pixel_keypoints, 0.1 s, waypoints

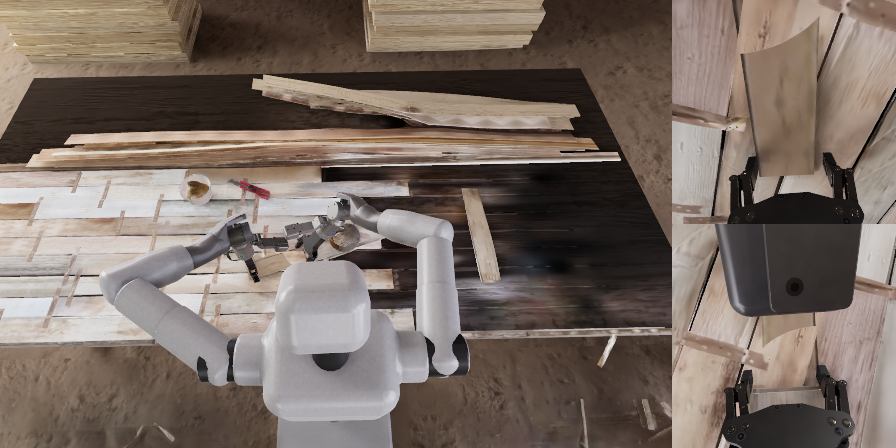R -120 109 1332, -54 58 61, -35 -82 46, 71. L -280 157 1309, 1 50 87, 34 82 -47, 71. Camera 1224, 0 -50 -87

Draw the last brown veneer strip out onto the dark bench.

R484517502469558504463531499 L413546500421579507418558494
